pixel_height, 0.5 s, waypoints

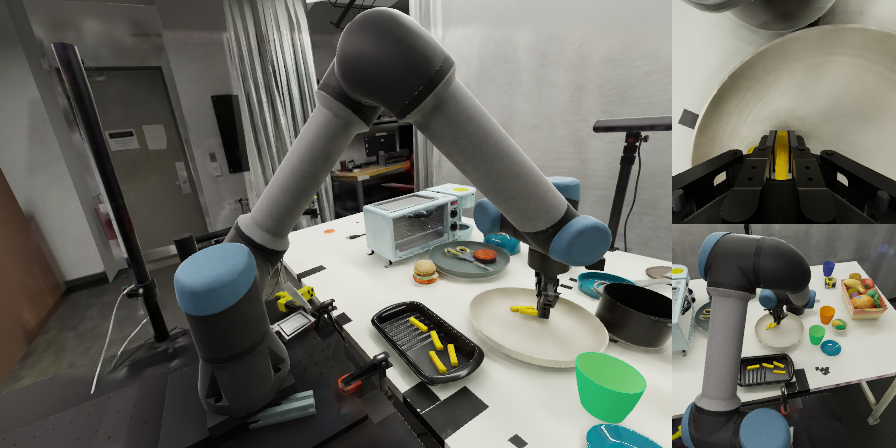R 426 444 543, 0 100 0, -47 -1 -88, 10. Camera 478, -4 30 95, 99 14 0

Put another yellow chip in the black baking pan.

R538296068500500500490
